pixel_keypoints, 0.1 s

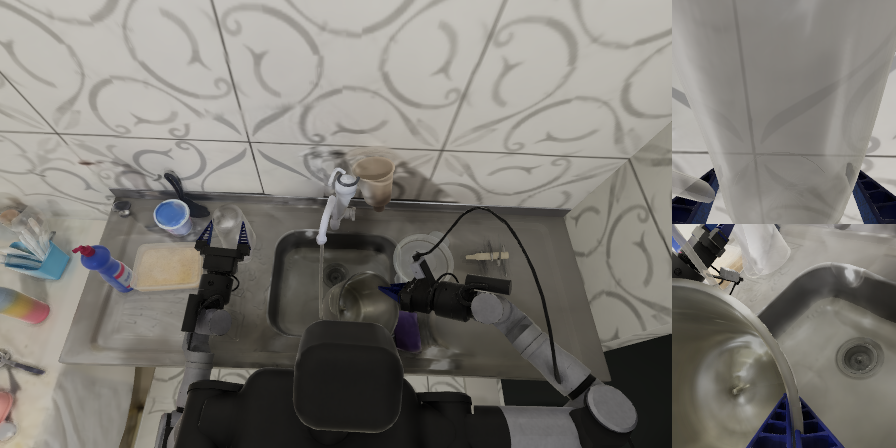R 125 171 1004, -83 -13 55, 55 -40 74, 4. L -315 -2 1083, 9 -93 36, -100 -9 3, 87. Camera 1128, 2 -48 -88

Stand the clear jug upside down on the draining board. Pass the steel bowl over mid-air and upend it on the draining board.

R588610501545597503547592497 L385558501382498501404502502
